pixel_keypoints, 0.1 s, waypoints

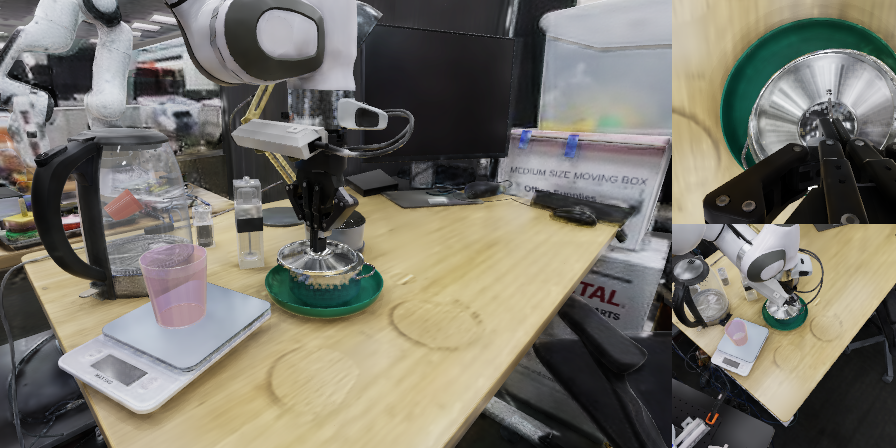R -27 29 548, -4 94 34, -72 -26 64, 4. Camera 290, 3 -95 -32

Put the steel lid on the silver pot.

R490405511495526511486520506
